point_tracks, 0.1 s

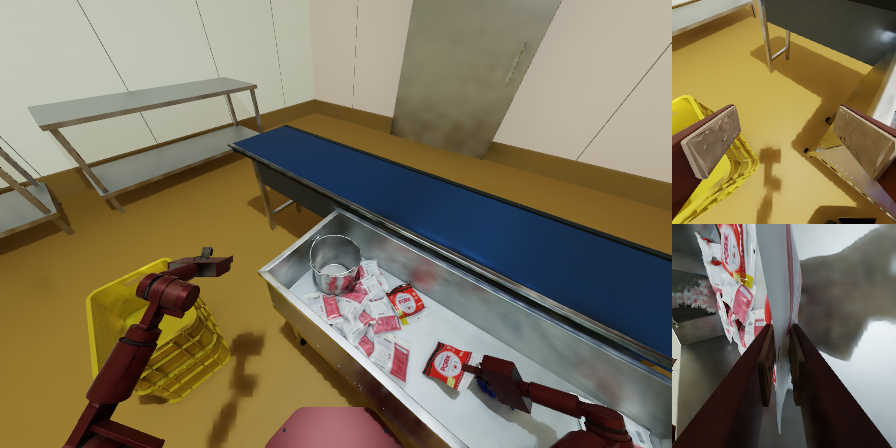R 424 470 703, -56 19 81, 51 85 16, 9. L -409 124 761, -1 -5 100, 100 0 1, 74. Base. Camera 932, 0 -73 -68
0: (512.9, 385.2, 0.606)
1: (465.8, 366.7, 0.701)
2: (469.5, 373.3, 0.705)
10: (197.4, 268.1, 0.641)
11: (232.3, 259.5, 0.762)
12: (205.2, 259.5, 0.761)
base: (0.000, 0.000, 0.000)

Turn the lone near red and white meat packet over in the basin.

0: (511.0, 385.4, 0.610)
1: (464.9, 367.8, 0.705)
2: (467.5, 372.3, 0.709)
10: (197.3, 268.1, 0.641)
11: (232.3, 259.5, 0.762)
12: (205.1, 259.5, 0.761)
